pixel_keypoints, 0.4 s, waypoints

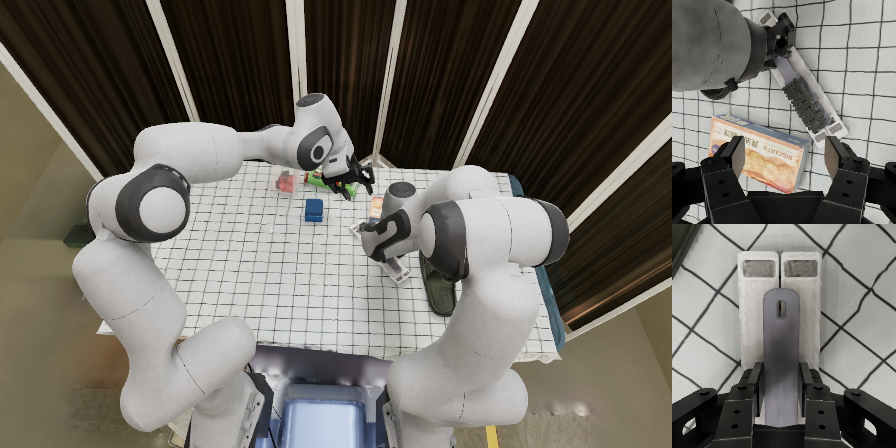R 169 103 1216, 0 59 81, -81 48 -34, 23. L 66 -90 1090, 38 60 71, -92 22 31, 56. Camera 1109, 3 -54 -84

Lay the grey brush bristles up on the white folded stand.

R556515494559539497545553492 L507410500509459501536448499
